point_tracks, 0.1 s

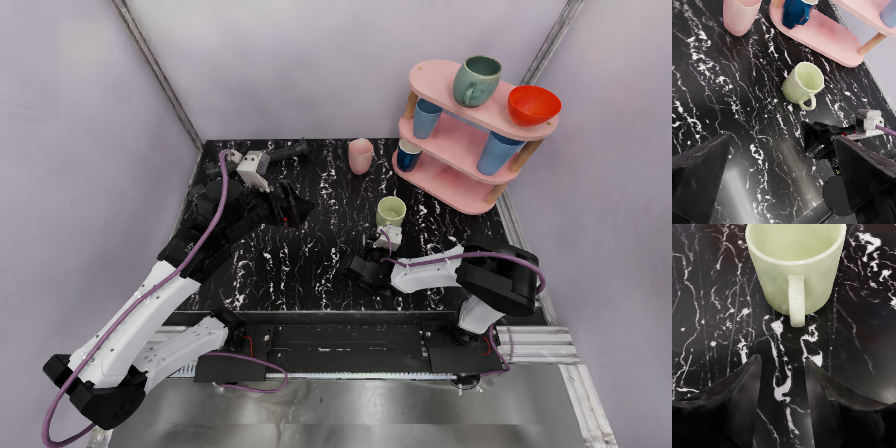R 132 60 876, 24 -66 72, 96 26 -8, 38. L -93 -52 663, 56 -52 64, 80 16 -58, 87. Camera 855, -2 -51 -86
0: (374.0, 274.8, 0.790)
1: (370.3, 241.3, 0.879)
2: (389.0, 246.3, 0.874)
10: (256.7, 229.6, 0.586)
11: (313.2, 204.2, 0.632)
12: (279.3, 198.9, 0.694)

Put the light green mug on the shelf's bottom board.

0: (377.0, 273.4, 0.803)
1: (374.3, 239.9, 0.889)
2: (393.2, 244.4, 0.881)
10: (256.7, 229.6, 0.586)
11: (313.2, 204.1, 0.631)
12: (279.3, 198.9, 0.693)
